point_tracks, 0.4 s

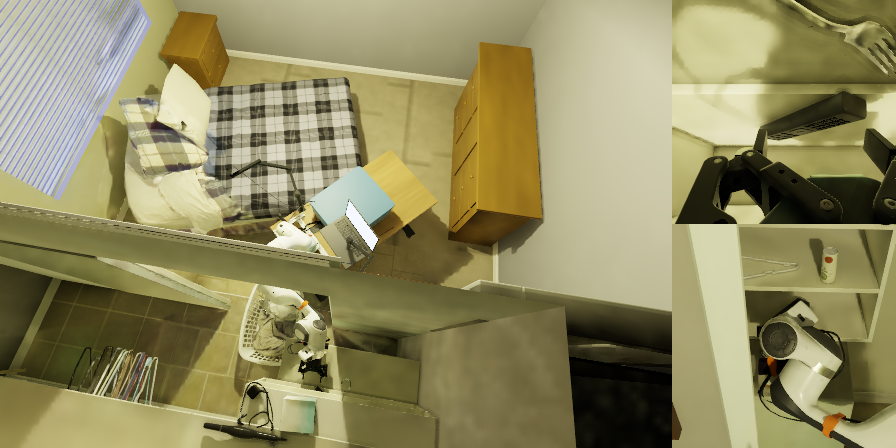R -126 813 1708, -13 95 30, 99 15 -6, 87. Camera 2770, 0 -36 -93
0: (314.3, 361.2, 1.672)
1: (301.8, 378.2, 1.711)
2: (322.0, 381.9, 1.705)

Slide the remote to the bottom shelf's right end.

0: (316.9, 364.8, 1.668)
1: (304.3, 382.2, 1.706)
2: (324.5, 385.8, 1.699)
